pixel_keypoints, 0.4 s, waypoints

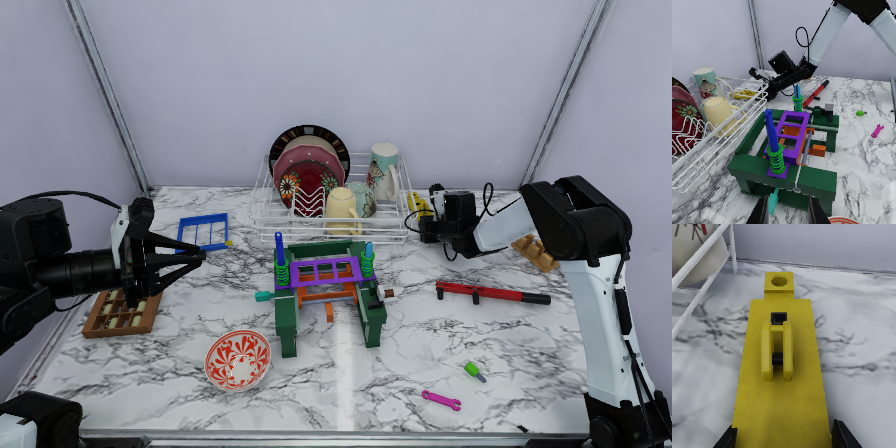R 254 -1 995, -15 -17 97, 99 -9 14, 51. L -218 49 547, 88 -12 46, 42 64 -64, 24. Camera 652, 2 -77 -64

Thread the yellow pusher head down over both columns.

R618490467592482474603481468 L262570500358563503353535498
